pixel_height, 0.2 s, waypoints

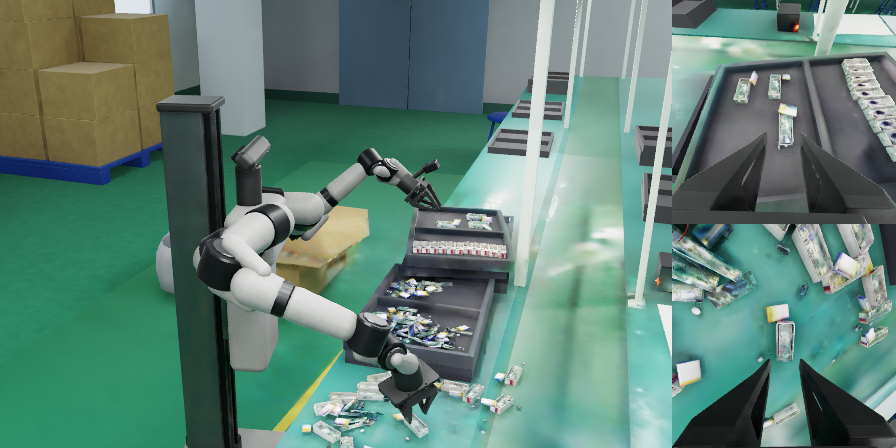R 154 824 1186, 21 95 22, 84 -29 46, 34. L 304 699 2068, 78 59 -21, -26 0 -97, 38. Base. Camera 875, 0 34 94, 100 0 0

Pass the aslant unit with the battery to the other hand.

R418417042499502500501 L436205183498502499501 B500500500
